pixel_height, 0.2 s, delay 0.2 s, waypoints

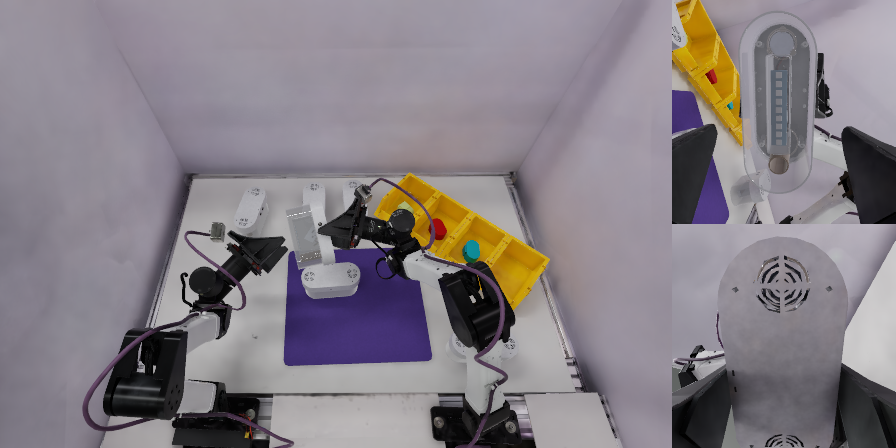R -38 750 464, -98 -12 19, -6 96 27, 70. L -143 752 432, 66 -16 74, 7 -96 -28, 93. Camera 989, -1 84 55, 100 1 0

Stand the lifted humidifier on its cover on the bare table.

R324233239499500500460 L281240239500500500501
